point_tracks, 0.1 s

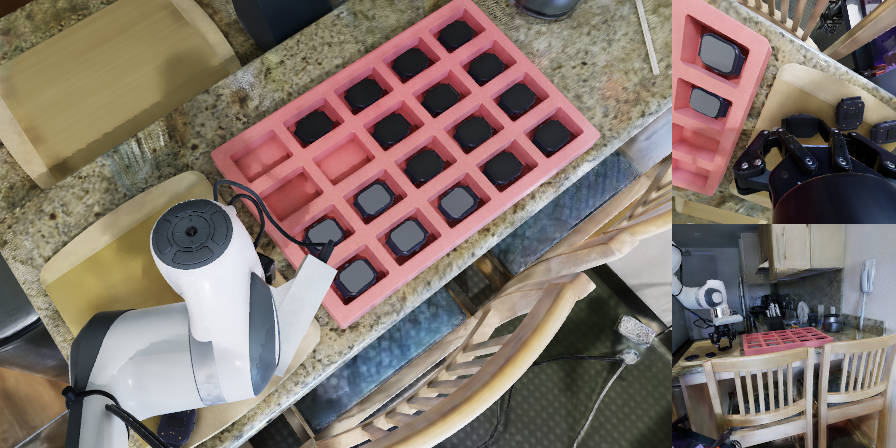R -121 132 820, 0 37 93, -46 82 -33, 61. Camera 848, 0 -35 -94
0: (234.9, 297.0, 0.709)
1: (263.6, 293.9, 0.834)
2: (233.9, 344.9, 0.807)

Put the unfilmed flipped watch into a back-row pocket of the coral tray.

0: (238.1, 270.5, 0.684)
1: (266.0, 274.3, 0.807)
2: (236.3, 317.3, 0.785)
